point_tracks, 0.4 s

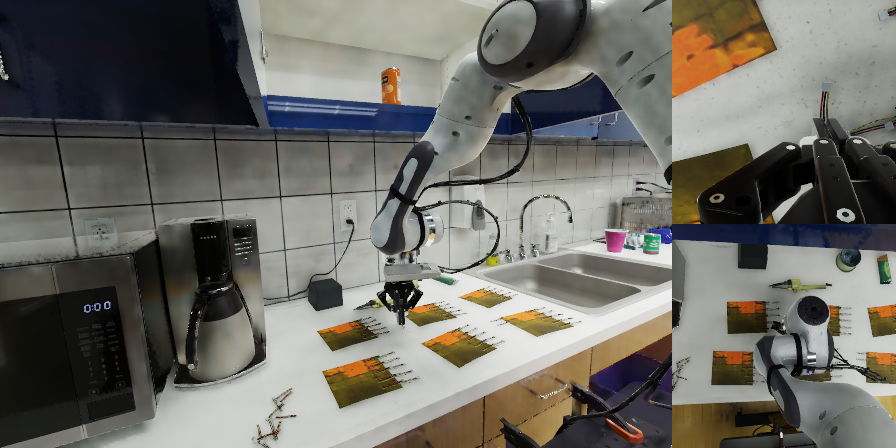R 184 271 769, 6 99 11, -99 7 -8, 5. Camera 424, -5 -99 -13
0: (399.2, 278.4, 0.756)
1: (405.0, 318.9, 0.770)
2: (396.3, 319.8, 0.768)

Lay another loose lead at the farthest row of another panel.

0: (414.9, 270.6, 0.807)
1: (418.9, 308.9, 0.821)
2: (411.9, 308.8, 0.824)
